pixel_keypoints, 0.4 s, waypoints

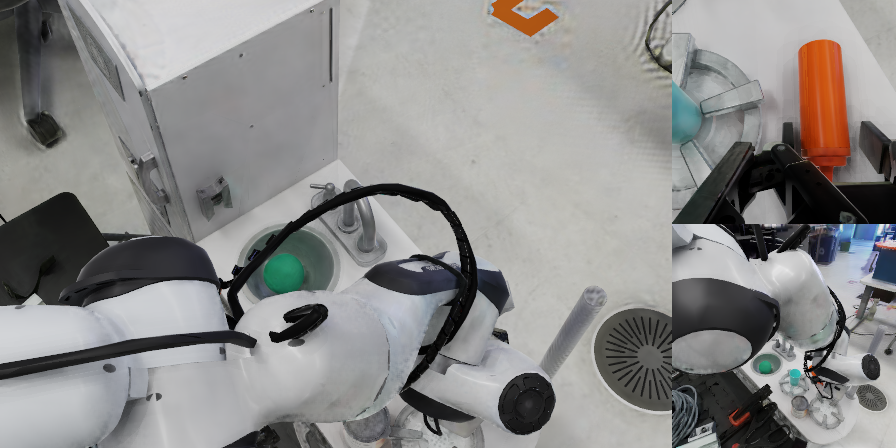R 160 173 1182, -13 -6 99, 98 -19 11, 54. Camera 1124, 0 -51 -86

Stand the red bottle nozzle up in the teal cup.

R628701501581683501631667501
